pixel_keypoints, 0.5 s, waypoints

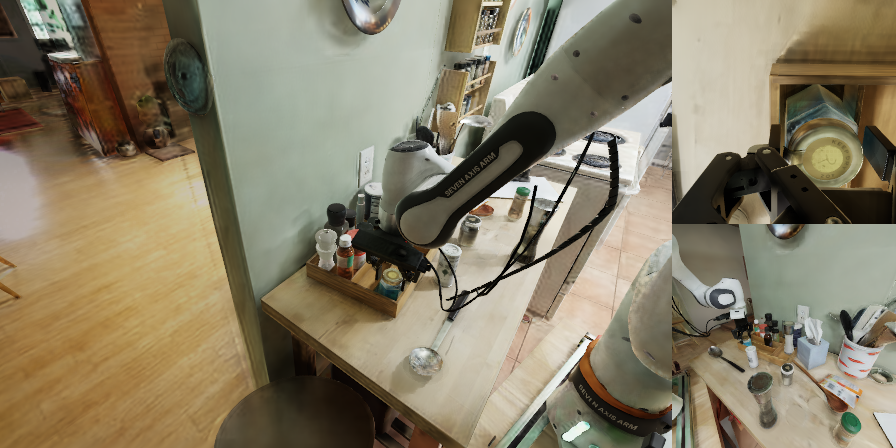R 132 138 790, 0 82 57, -84 -32 45, 63. Camera 629, 0 -82 -57

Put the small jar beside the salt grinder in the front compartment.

R590443364603528370560507384
